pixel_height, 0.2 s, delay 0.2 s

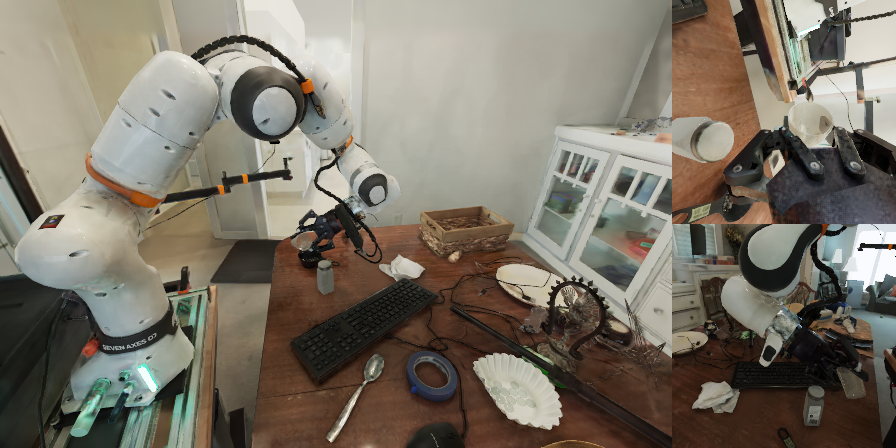R -121 427 721, -86 46 -21, -49 -87 12, 49. Camera 609, 0 45 89, 100 1 0

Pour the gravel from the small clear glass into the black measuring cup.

R294250207470509492460
